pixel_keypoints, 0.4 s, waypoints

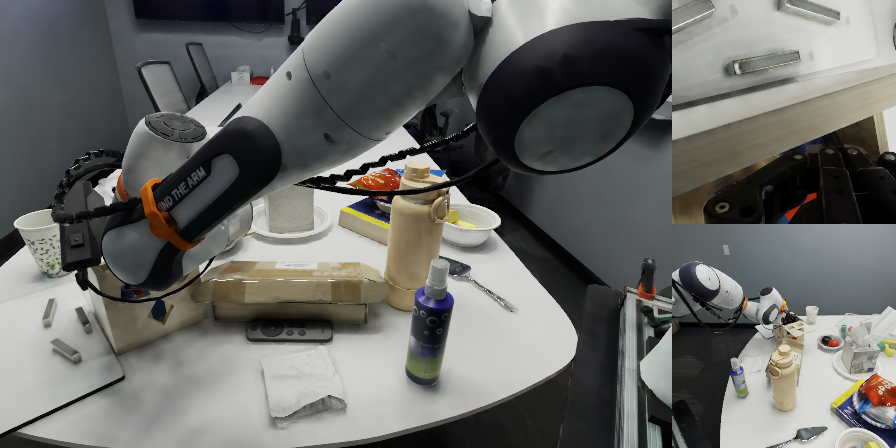R -366 94 674, -52 61 59, -37 -79 49, 0. Camera 450, 3 -90 -44

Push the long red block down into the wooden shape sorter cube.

R306520504291588506289577502
